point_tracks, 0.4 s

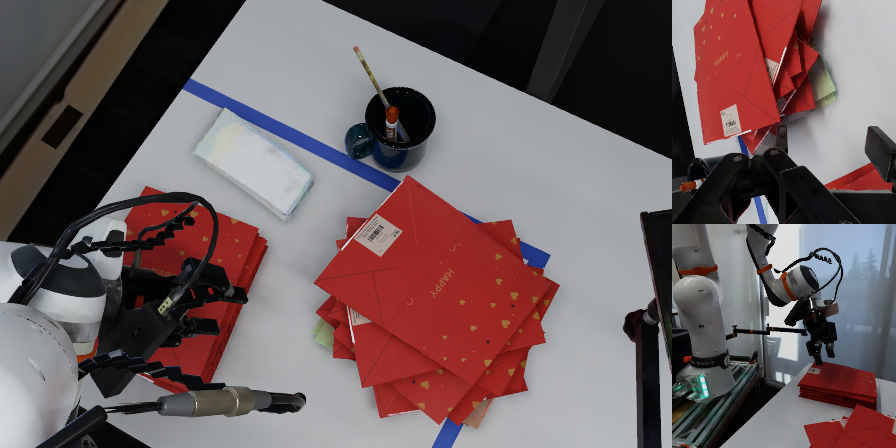R -135 108 1127, 73 17 66, -58 65 48, 61. Camera 1251, 0 -40 -91
0: (141.9, 300.9, 1.048)
1: (244.0, 291.4, 1.108)
2: (209.5, 331.2, 1.147)

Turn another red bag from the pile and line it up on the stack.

0: (210.2, 274.1, 1.053)
1: (309.9, 284.0, 1.107)
2: (267.4, 311.0, 1.152)
